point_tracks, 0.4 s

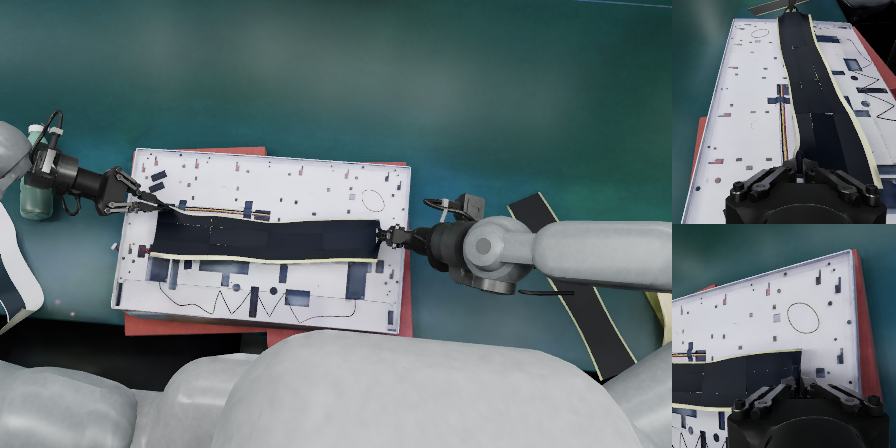R 85 22 963, -48 -5 88, 86 16 48, 9. L -334 -32 975, 72 27 64, -16 96 -22, 9. Camera 1073, 0 -22 -97
0: (419.9, 240.5, 0.858)
1: (374.5, 234.3, 0.956)
2: (386.7, 236.5, 0.970)
10: (100.4, 188.3, 0.899)
11: (161.9, 214.9, 0.972)
12: (165.5, 200.5, 0.978)

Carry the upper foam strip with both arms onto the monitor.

0: (409.5, 245.2, 0.875)
1: (367.8, 238.7, 0.976)
2: (376.3, 240.2, 0.985)
10: (97.8, 190.3, 0.917)
11: (158.8, 214.2, 0.991)
12: (161.2, 204.5, 0.996)
